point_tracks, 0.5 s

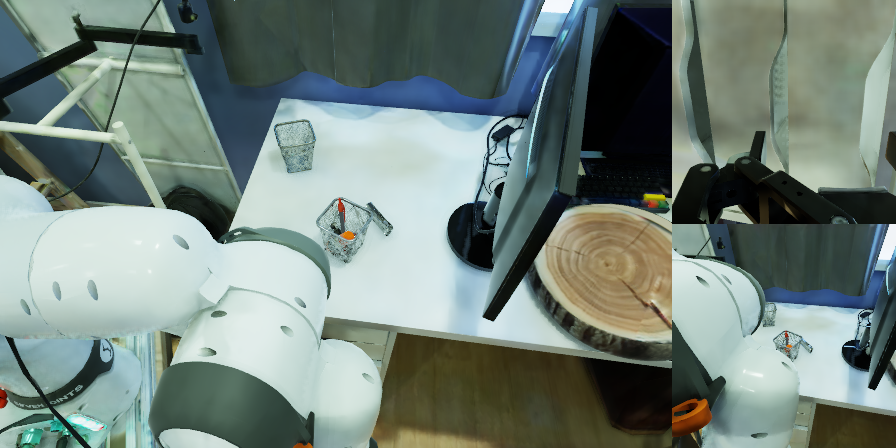R -64 311 859, 12 -60 79, 4 -80 -60, 88. Camera 764, 0 -62 -78
0: (294.9, 423.9, 0.764)
1: (306.2, 382.4, 0.892)
2: (306.0, 353.6, 0.826)

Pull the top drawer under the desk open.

0: (295.9, 424.4, 0.763)
1: (308.2, 381.8, 0.890)
2: (307.4, 353.8, 0.823)
